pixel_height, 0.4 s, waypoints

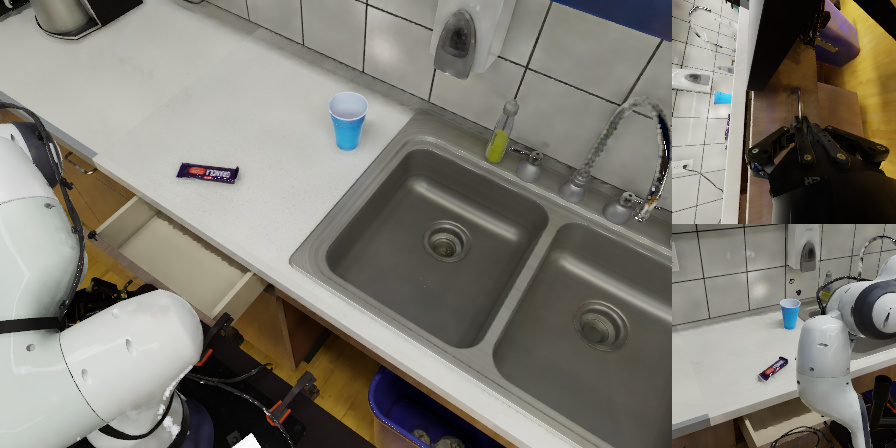R -454 1031 503, 86 37 36, -24 90 -36, 9. Camera 1098, 0 83 56, 100 0 0

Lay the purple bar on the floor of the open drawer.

R131299067501502500527
